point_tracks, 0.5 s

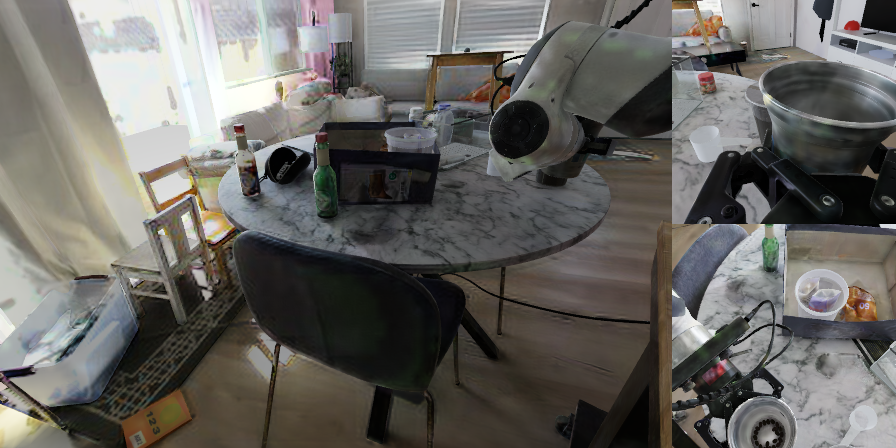R 465 -161 641, 70 -13 70, 69 33 -64, 83. Camera 326, -5 -87 -48
0: (557.3, 139.8, 0.558)
1: (542.5, 138.5, 0.674)
2: (602.7, 147.5, 0.609)

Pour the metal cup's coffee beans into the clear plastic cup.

0: (578.2, 129.7, 0.524)
1: (567.8, 131.2, 0.634)
2: (634.4, 140.0, 0.561)
